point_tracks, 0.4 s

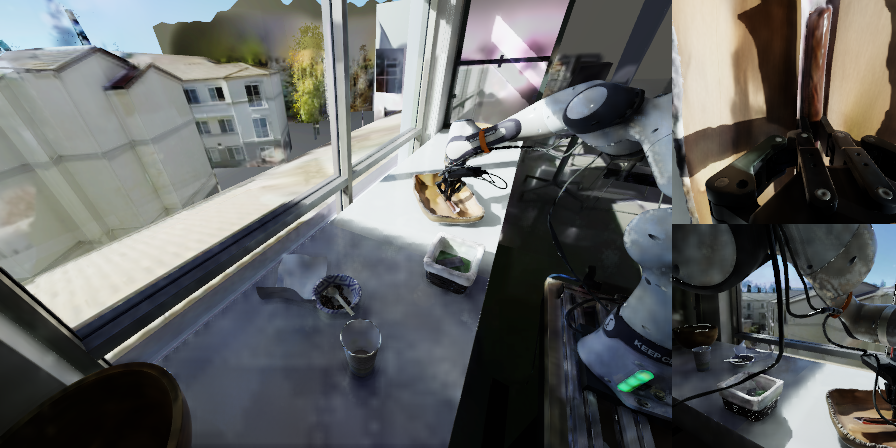R 523 -118 1144, 7 83 55, -100 3 9, 14. Camera 615, -6 -83 -56
0: (452.5, 174.5, 1.079)
1: (451.5, 198.6, 1.143)
2: (443.9, 198.9, 1.146)

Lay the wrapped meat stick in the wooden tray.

0: (450.7, 176.3, 1.088)
1: (448.1, 200.2, 1.153)
2: (443.6, 200.3, 1.155)
